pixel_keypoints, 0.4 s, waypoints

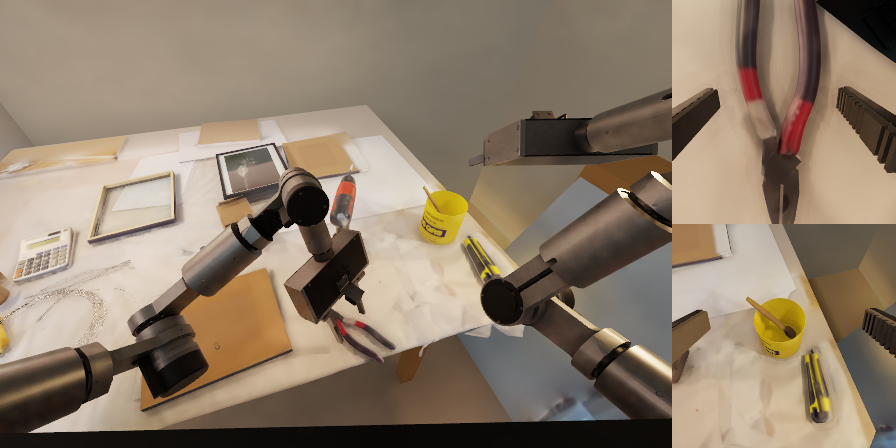R 289 -109 506, -1 -5 100, 100 -2 1, 92. L 29 197 580, 28 83 49, -61 55 -58, 70. Base. Head 0 45. Camera 573, -1 -72 -69

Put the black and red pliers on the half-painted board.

R717385500 L497588519501678517527628516 B500500500 E500500
